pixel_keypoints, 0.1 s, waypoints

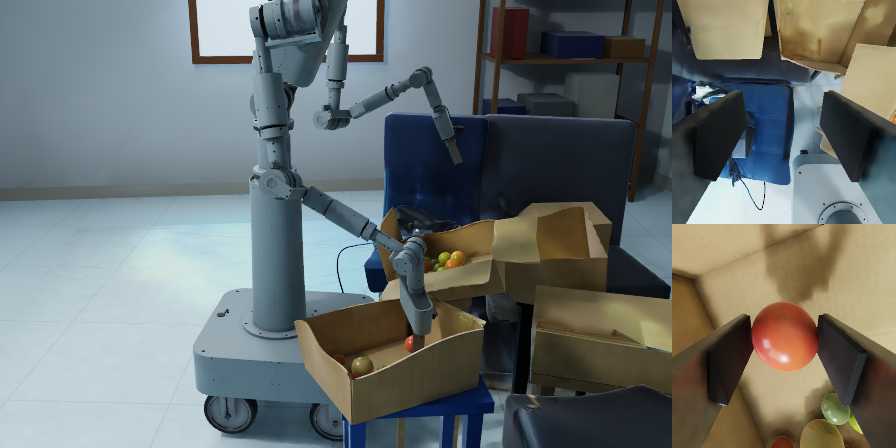R 210 312 1847, 6 84 55, 21 53 -82, 50. L 415 -230 2396, 40 88 28, -11 34 -93, 59. Base. Head -24 71. Camera 1027, 0 -94 -34

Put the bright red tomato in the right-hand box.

R580630505576670503583693507 L608353500620404502619396498 B500500500 E501499
